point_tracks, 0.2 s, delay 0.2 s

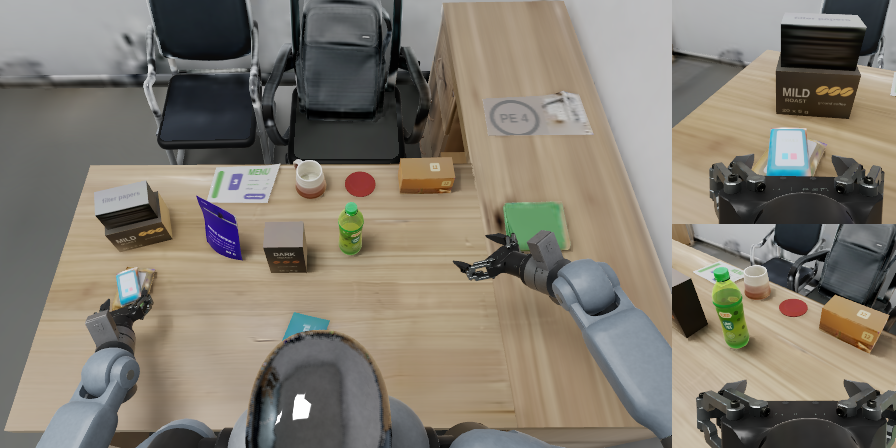R 303 57 1097, -45 -18 87, 79 -54 30, 103. L -515 174 1187, -27 -38 88, 94 -31 16, 85. Camera 1197, -1 -50 -87
0: (509.8, 261.8, 0.992)
1: (450.0, 264.0, 1.079)
2: (488.0, 234.2, 1.115)
10: (121.2, 321.9, 1.081)
11: (148.4, 287.5, 1.195)
12: (105.3, 301.7, 1.179)

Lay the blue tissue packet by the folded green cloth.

0: (510.0, 261.7, 0.992)
1: (450.1, 263.9, 1.078)
2: (488.2, 234.1, 1.115)
10: (124.3, 311.1, 1.133)
11: (149.8, 279.4, 1.248)
12: (108.8, 292.8, 1.230)
